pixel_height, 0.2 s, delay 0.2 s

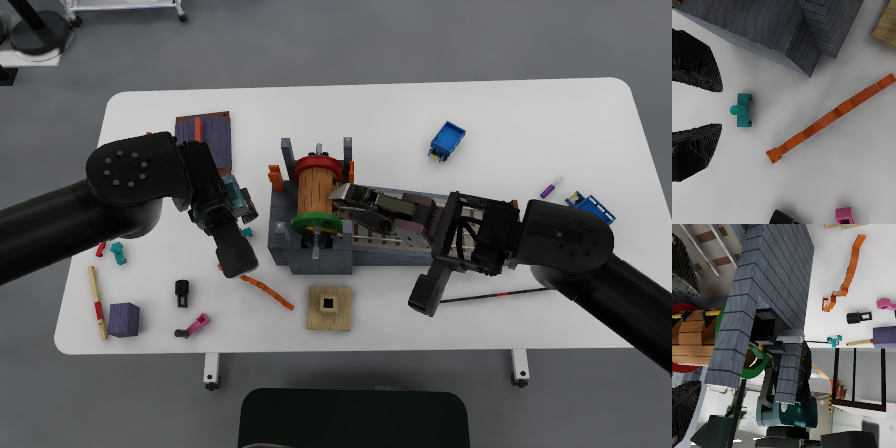R -21 680 322, -86 35 38, -37 -93 1, 75. L -214 770 329, -8 98 17, -91 0 -41, 31. Camera 860, -3 92 39, 100 4 0

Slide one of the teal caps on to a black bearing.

R338205179500500500501 L236228062500500500501
